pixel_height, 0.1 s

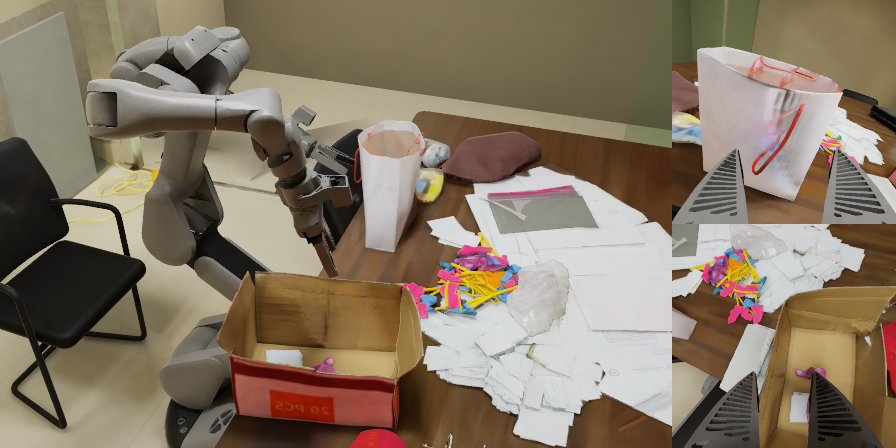R -10 964 1275, 29 95 14, 6 12 -99, 71. L 34 1050 1825, 88 36 -31, -20 -30 -93, 119. Camera 1265, 0 56 83, 100 0 0

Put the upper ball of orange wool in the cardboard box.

R334253306501498500501 L348167215500500500501
